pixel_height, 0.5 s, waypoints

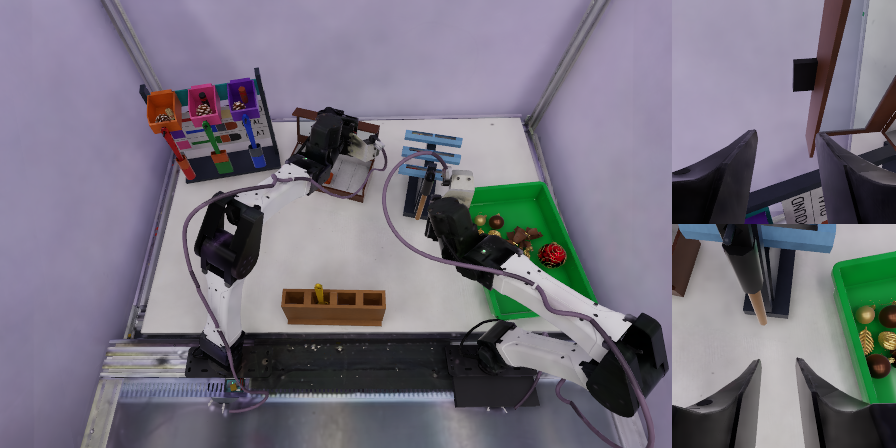R 220 783 450, 8 49 87, 100 0 -9, 28. L -33 745 718, 27 32 91, -9 95 -31, 49. Camera 973, -2 88 48, 100 3 0

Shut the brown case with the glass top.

R440216191500500500501 L335119222498502501501
